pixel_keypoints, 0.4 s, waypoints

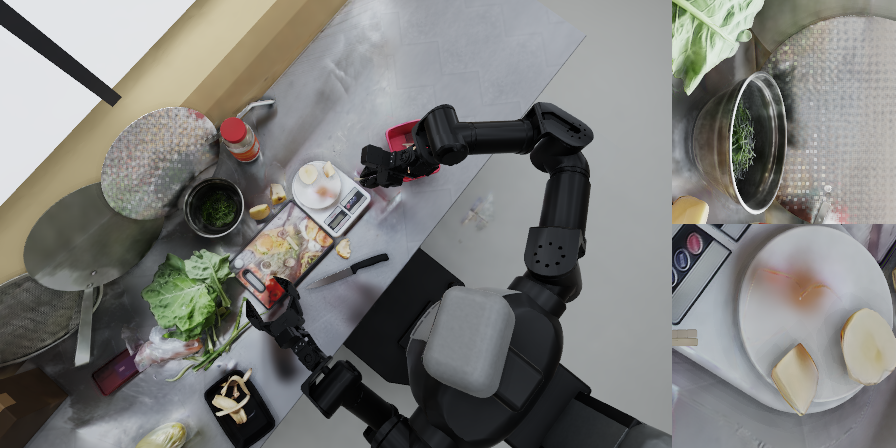R 82 -139 1121, -50 6 87, 12 -98 13, 9. L -218 175 1034, -63 -69 35, 75 -65 8, 92. Camera 1191, 0 -13 -99

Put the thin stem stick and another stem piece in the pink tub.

R595368514567389513567380512
